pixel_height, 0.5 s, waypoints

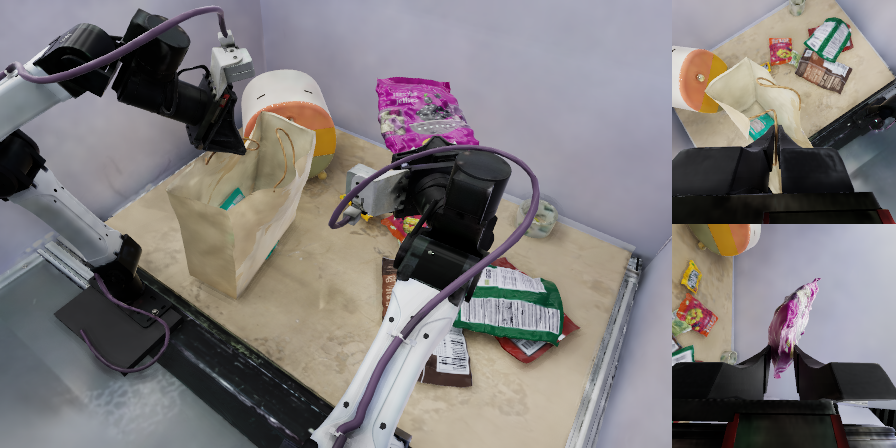R 138 404 515, -24 11 96, 4 -99 12, 33. L -157 447 595, 74 59 32, 37 3 -93, 4. Camera 819, 0 73 68, 100 0 0

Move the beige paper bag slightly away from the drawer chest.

R383137439502476499489 L236149364497499504540
